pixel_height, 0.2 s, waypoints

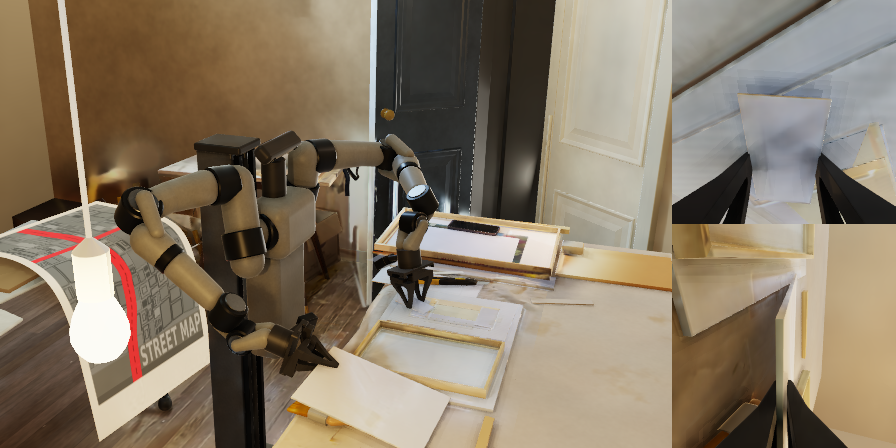R -7 772 1312, 91 31 -27, 28 -95 -14, 4. L 191 812 1681, 15 98 -14, 76 -2 65, 39. Base. Camera 834, 0 34 94, 100 0 0

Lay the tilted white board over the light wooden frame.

R333360074498500499496 L415301022500501500461 B500500500
